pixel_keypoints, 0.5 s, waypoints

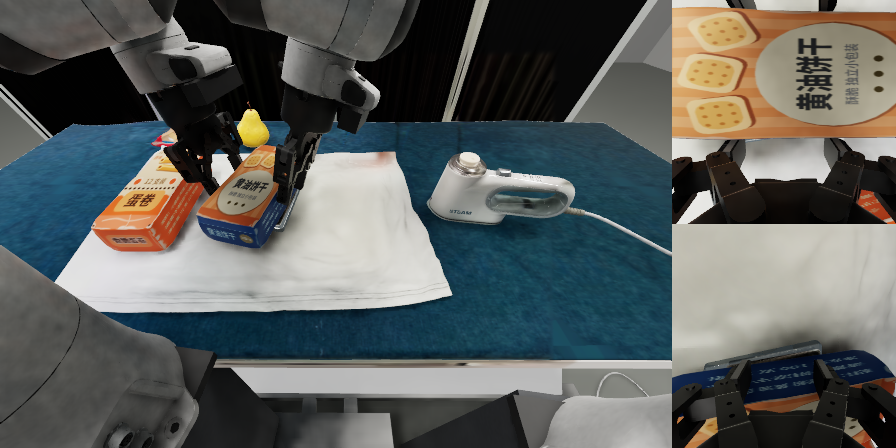R -75 -62 436, -29 78 56, -24 51 -83, 53. L -191 -80 457, 23 74 63, -24 67 -70, 67. Camera 331, 0 -70 -72

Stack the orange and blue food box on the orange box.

R466310456458414471438439456 L352307451378440453406400460
